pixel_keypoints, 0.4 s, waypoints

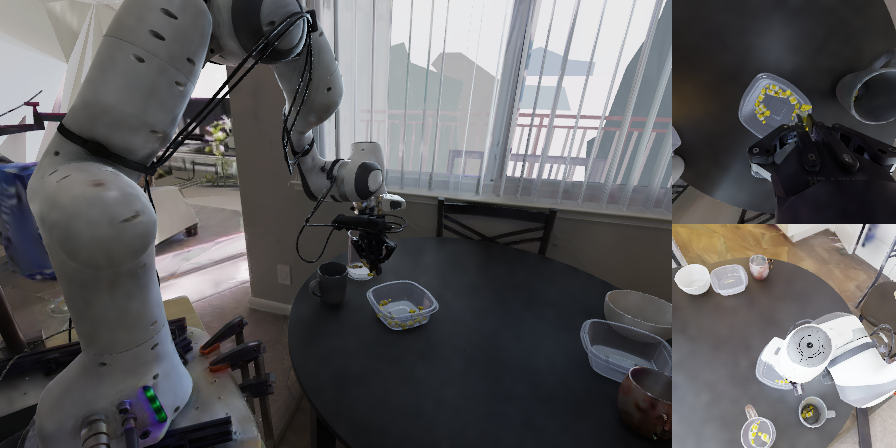R 109 126 955, 11 95 31, -80 -10 60, 15. Camera 611, 1 -92 -38

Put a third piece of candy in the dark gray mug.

R504490518508551531502548520
